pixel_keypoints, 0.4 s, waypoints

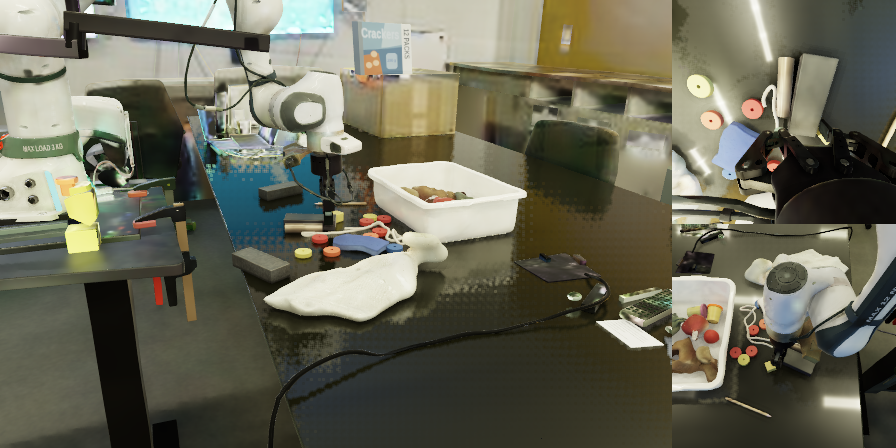R -20 -16 1351, 2 94 35, -8 -35 94, 59. Camera 463, 0 -94 -33

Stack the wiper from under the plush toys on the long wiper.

R493422502493500503493486498
